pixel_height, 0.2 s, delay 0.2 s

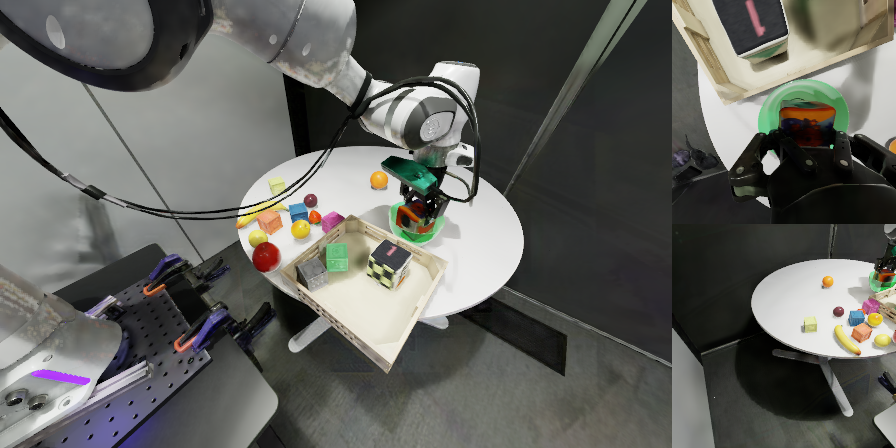R 219 384 474, 1 100 1, -48 -1 88, 69. Camera 468, -1 65 76, 100 2 0

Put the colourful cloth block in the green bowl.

R415216085498500502519
